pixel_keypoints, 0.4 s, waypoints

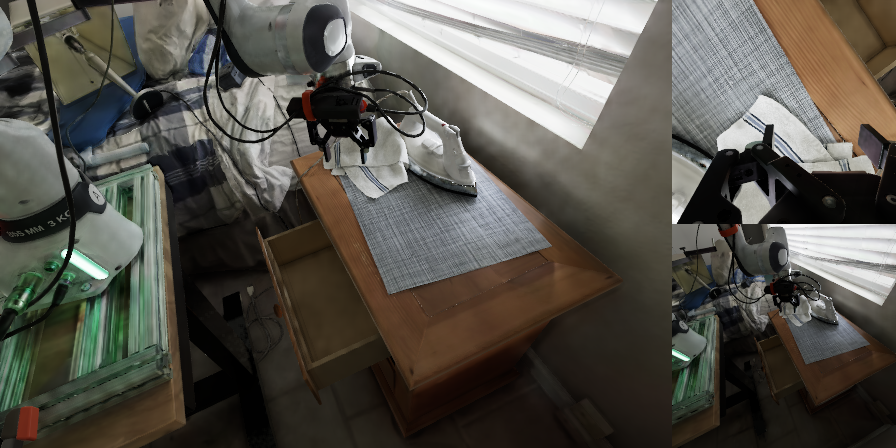R 23 -142 735, 15 72 68, -94 -11 32, 79. Camera 815, -12 -67 -74

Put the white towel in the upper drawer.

R518314507543389523503388509
